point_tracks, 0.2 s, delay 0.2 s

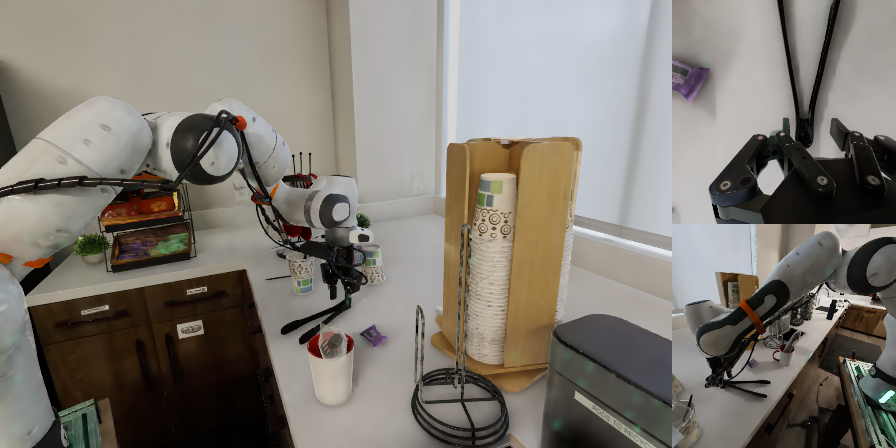R 14 212 1033, 1 98 21, -72 -14 68, 53. Camera 519, -6 -96 -27
0: (340.6, 258.3, 1.008)
1: (350.4, 302.7, 1.009)
2: (331.6, 295.4, 1.058)

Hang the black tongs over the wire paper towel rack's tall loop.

0: (346.2, 262.4, 1.022)
1: (355.2, 306.5, 1.021)
2: (336.4, 299.0, 1.071)
